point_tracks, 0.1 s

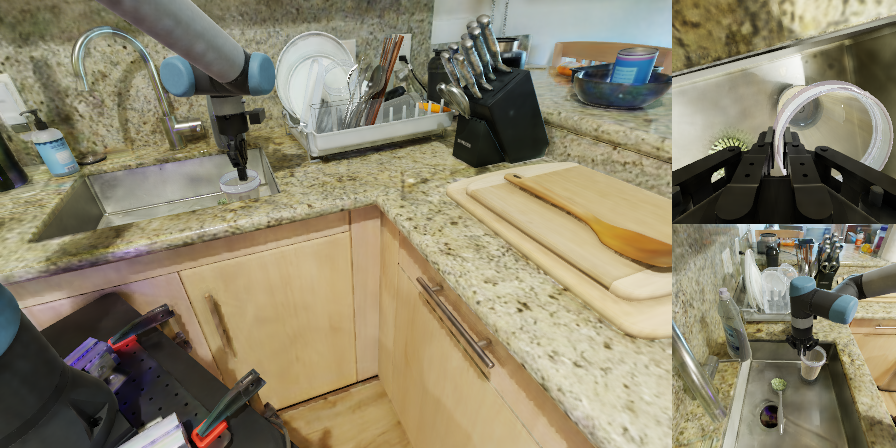R -249 -136 886, 7 89 46, 5 46 -89, 7. Camera 509, -6 -84 -54
0: (233.3, 127.4, 0.831)
1: (243.8, 171.6, 0.898)
2: (241.9, 174.8, 0.875)

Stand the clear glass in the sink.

0: (234.3, 131.5, 0.837)
1: (245.5, 173.7, 0.914)
2: (241.8, 179.9, 0.870)
